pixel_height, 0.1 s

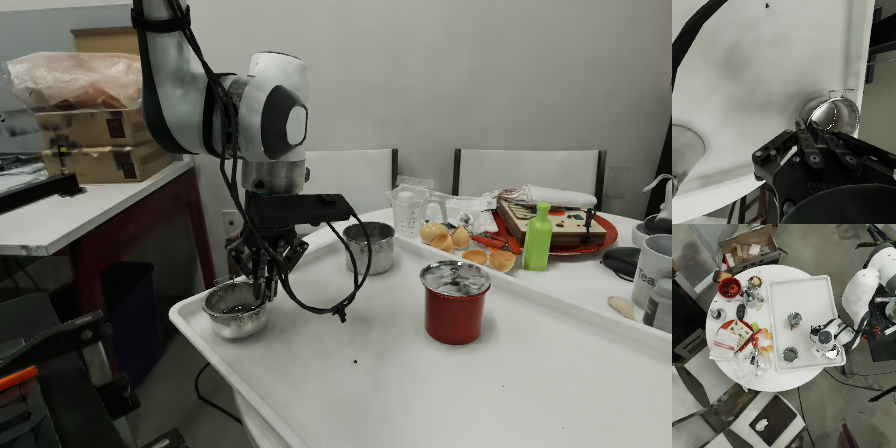R -132 358 585, -17 98 -11, -84 -20 -50, 10. Camera 403, -2 39 92, 100 6 0

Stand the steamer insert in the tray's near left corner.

R268291044501499498491
